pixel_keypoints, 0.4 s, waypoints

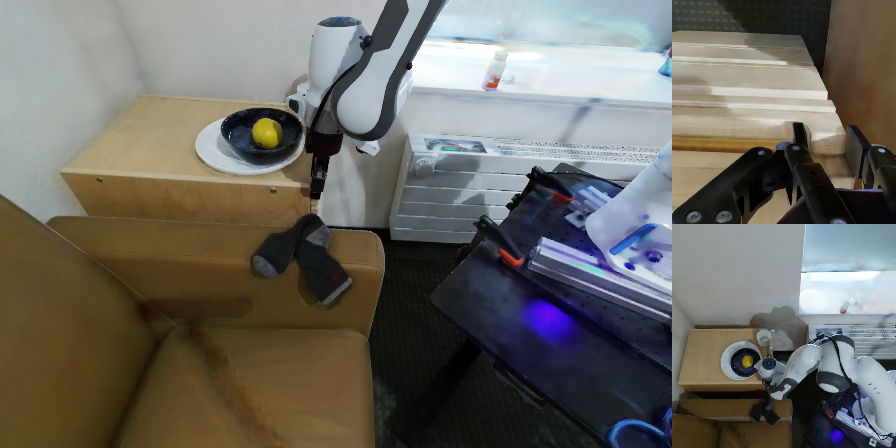R -44 -79 746, -15 68 71, -2 72 -69, 30. Camera 468, 6 -69 -72

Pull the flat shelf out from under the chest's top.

R496383501489445487489453515
